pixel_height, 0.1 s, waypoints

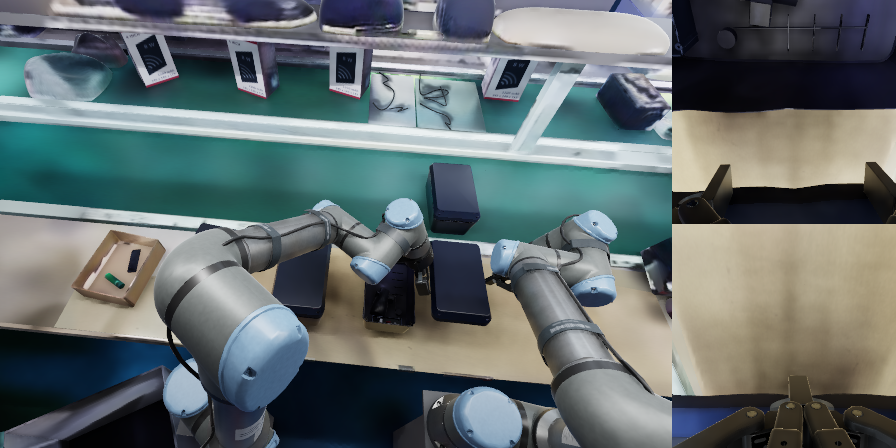R 438 878 425, -37 93 4, -11 0 -99, 0. L 268 894 441, 36 93 -4, 10 0 99, 88. Camera 1022, 1 82 57, 100 -2 0

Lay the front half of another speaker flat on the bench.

R498282139500499501500 L436279123500500499500
